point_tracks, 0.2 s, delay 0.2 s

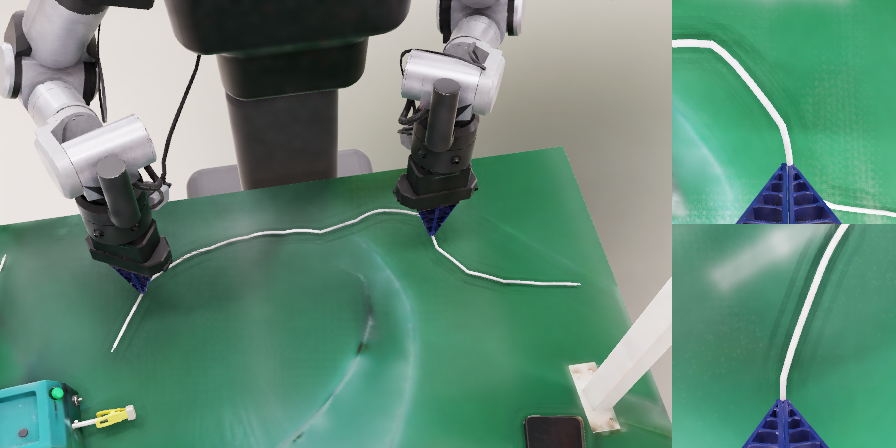R -290 95 1192, 1 56 83, 95 25 -18, 3. L 149 8 1247, -3 66 75, 96 -19 20, 3. Camera 1123, 0 -51 -86
0: (124.5, 243.6, 1.093)
1: (135.8, 285.0, 1.194)
2: (149.5, 289.1, 1.190)
10: (440.5, 175.3, 1.157)
11: (437.8, 227.7, 1.250)
12: (424.1, 230.6, 1.245)

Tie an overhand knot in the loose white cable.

0: (132.5, 255.0, 1.075)
1: (143.0, 297.4, 1.175)
2: (156.4, 298.1, 1.174)
10: (430.5, 186.7, 1.130)
11: (424.0, 241.2, 1.221)
12: (411.1, 238.9, 1.222)
